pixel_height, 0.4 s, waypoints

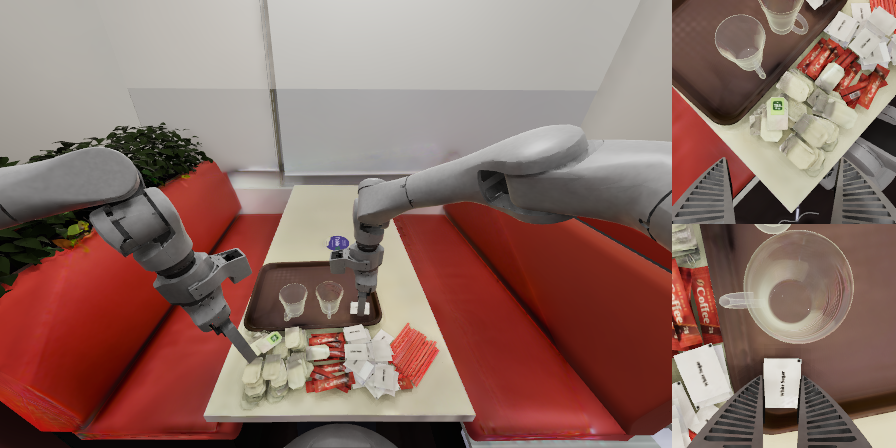R 79 599 532, 0 100 7, 10 -6 99, 40. L -218 495 349, 15 98 14, 70 0 -71, 119. Base. Camera 637, 0 50 87, 100 -1 0

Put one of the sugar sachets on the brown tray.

R360309026501499500511 L237337142500500500500 B500500500
